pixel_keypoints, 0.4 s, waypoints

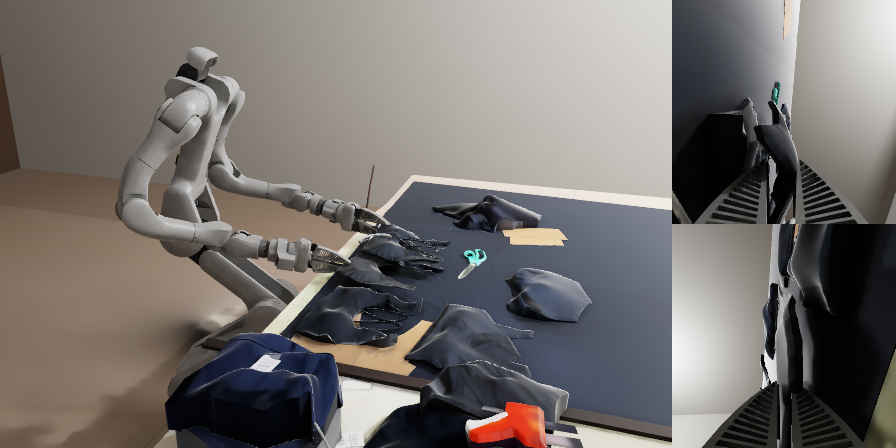R 29 124 1928, 98 18 -3, -16 94 30, 10. L 168 13 2186, 84 29 -46, 15 -94 -31, 25. Base. Camera 828, 0 -94 -34

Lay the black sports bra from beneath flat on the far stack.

R460558435501564436500575434 L519491500548502501548510498 B500500500
